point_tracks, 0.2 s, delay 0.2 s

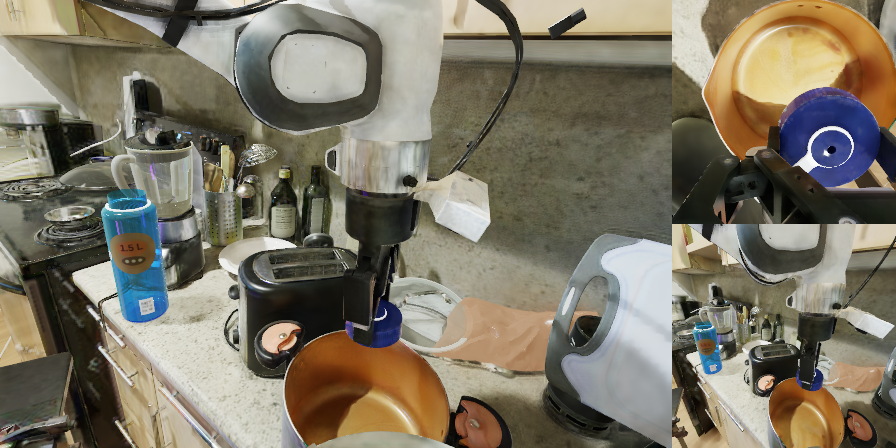R 45 116 394, -1 93 36, -39 33 -86, 68. Camera 658, 9 -92 -39
0: (378.9, 228.0, 0.350)
1: (382.7, 300.1, 0.432)
2: (361.2, 342.8, 0.356)

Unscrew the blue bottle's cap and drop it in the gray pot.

0: (416.0, 244.1, 0.349)
1: (412.9, 323.0, 0.412)
2: (405.1, 348.4, 0.369)
